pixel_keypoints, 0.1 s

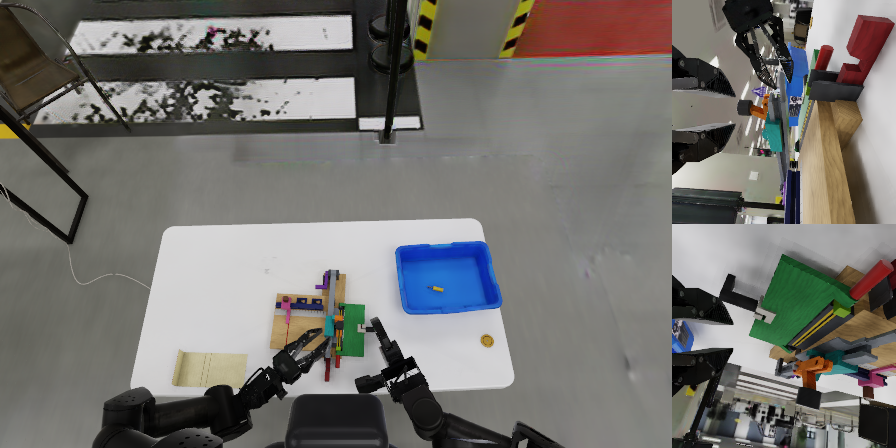R 124 311 1262, -27 -48 84, -31 -78 -54, 27. L -37 330 1189, 74 -53 41, -67 -58 46, 31. Camera 1339, -2 -49 -87

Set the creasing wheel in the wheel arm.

R554692500542658502538641498 L455709500481658502494679498
